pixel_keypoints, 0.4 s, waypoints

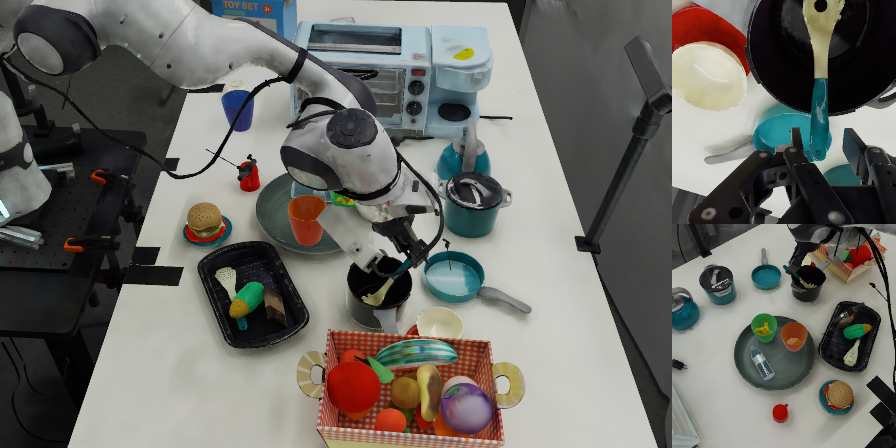R 128 53 1203, 31 54 78, -54 -57 61, 39. Camera 975, 1 -73 -68

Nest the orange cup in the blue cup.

R540443483564520487544494483
